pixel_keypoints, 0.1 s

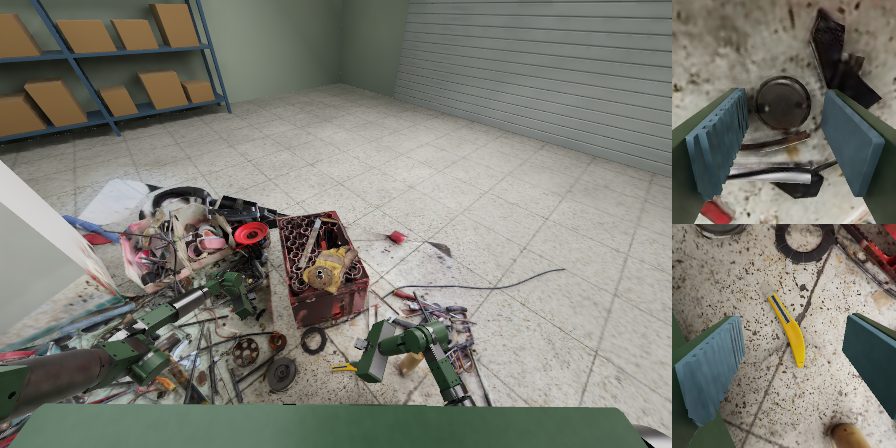R 71 423 741, -39 54 75, 42 -62 67, 60. L -378 381 1029, 17 65 74, 50 59 -63, 44. Base. Camera 1007, 1 -73 -68

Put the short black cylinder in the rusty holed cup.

R541687500516715495526675504 L405611504419634508416619499 B500500500
